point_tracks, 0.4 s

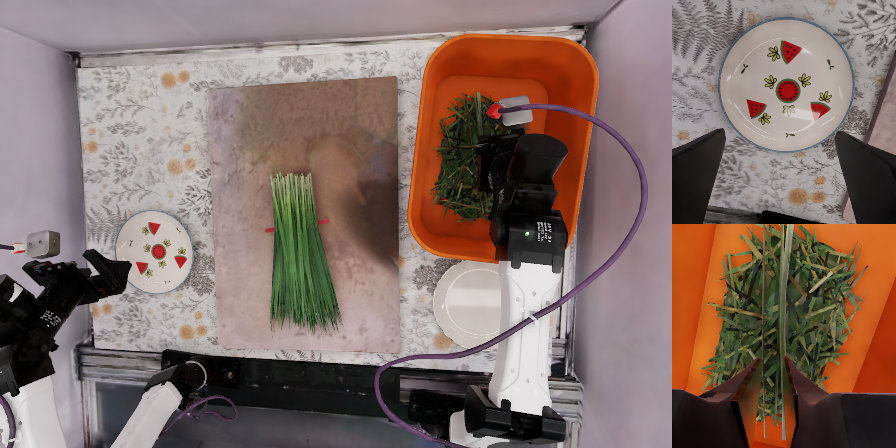R 277 -124 710, 2 -67 74, 98 -14 -15, 19. L -468 85 785, 1 -61 79, 97 -19 -16, 87. Camera 872, -15 8 -99
0: (507.9, 197.2, 0.621)
1: (476.7, 158.0, 0.713)
2: (498.8, 154.6, 0.707)
10: (71.8, 313.0, 0.690)
11: (127.8, 261.4, 0.777)
12: (81.7, 270.6, 0.794)

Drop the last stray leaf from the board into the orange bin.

0: (509.1, 198.0, 0.616)
1: (476.4, 158.4, 0.708)
2: (501.2, 154.6, 0.701)
10: (71.9, 313.0, 0.690)
11: (128.1, 261.4, 0.777)
12: (81.6, 270.7, 0.794)
